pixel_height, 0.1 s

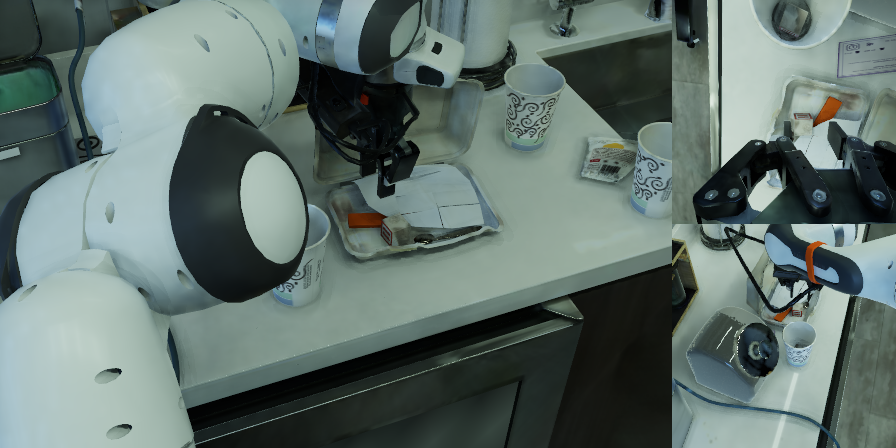R 55 728 880, -1 100 1, -46 -2 89, 42. Camera 859, 0 68 74, 100 0 0

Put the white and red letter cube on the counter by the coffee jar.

R387180119498499500499
